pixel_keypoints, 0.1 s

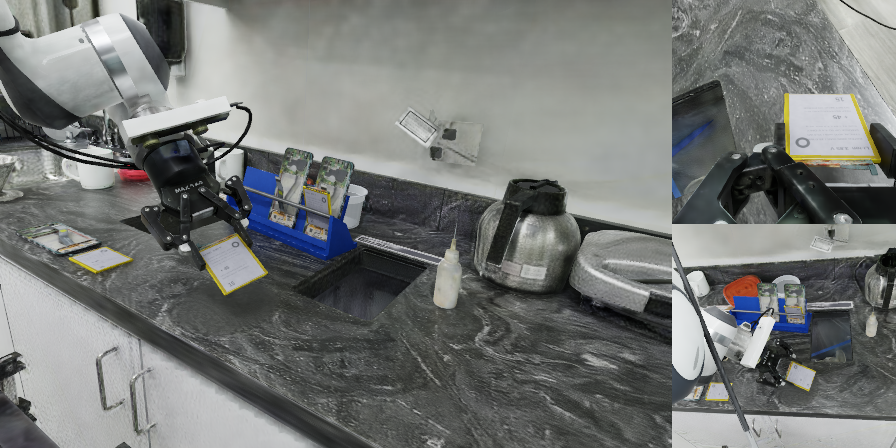R -148 38 567, 54 82 -22, -77 37 -51, 64. Camera 324, 7 -94 -34

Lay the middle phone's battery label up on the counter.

R341478494404564474377586496
